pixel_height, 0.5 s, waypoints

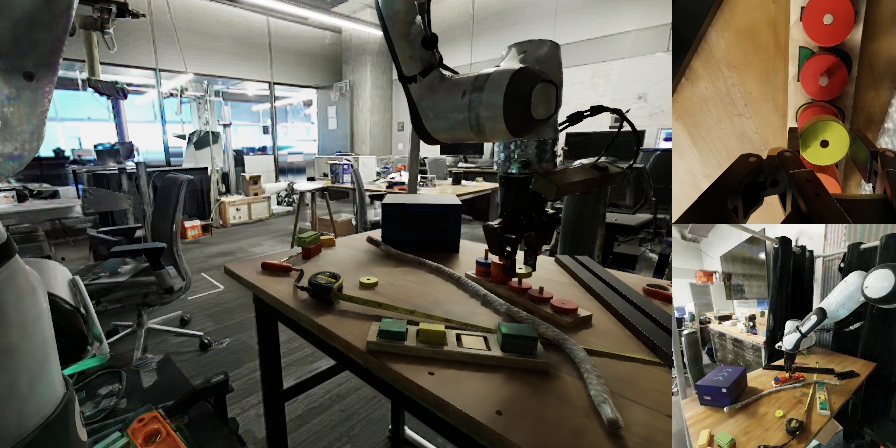R 309 205 569, 10 99 7, -93 12 -34, 36. Camera 259, 0 21 98, 100 2 0

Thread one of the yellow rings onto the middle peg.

R521269051499500500465
